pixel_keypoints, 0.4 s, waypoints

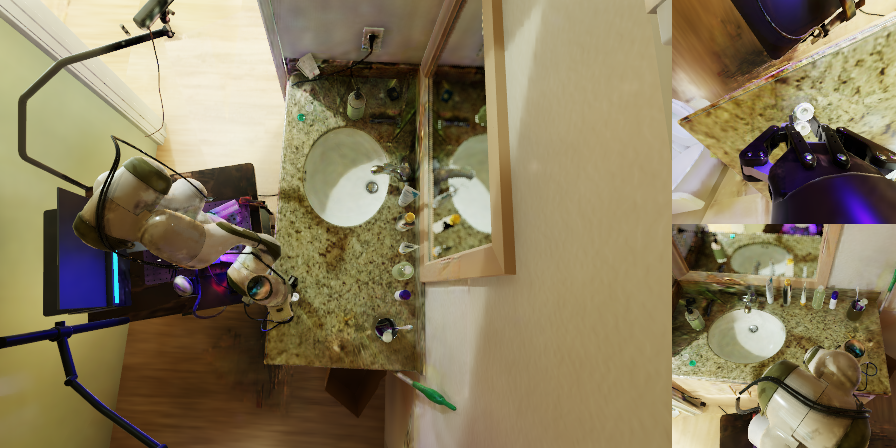R -165 264 1255, 13 26 96, 47 -87 18, 36. Camera 1311, 0 -19 -98

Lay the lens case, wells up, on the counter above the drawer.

R448603504455611506457603501
